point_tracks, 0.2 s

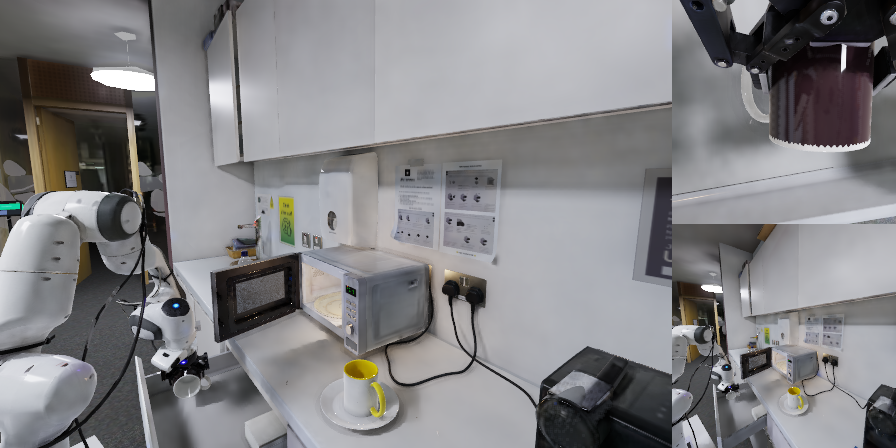R -493 519 1095, -13 85 51, -91 10 -39, 81. Camera 548, -1 -99 -14
0: (183.9, 356.8, 1.033)
1: (204.1, 375.7, 1.115)
2: (170.9, 384.4, 1.075)

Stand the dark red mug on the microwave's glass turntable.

0: (184.6, 356.2, 1.026)
1: (197.4, 376.9, 1.100)
2: (177.5, 382.9, 1.072)
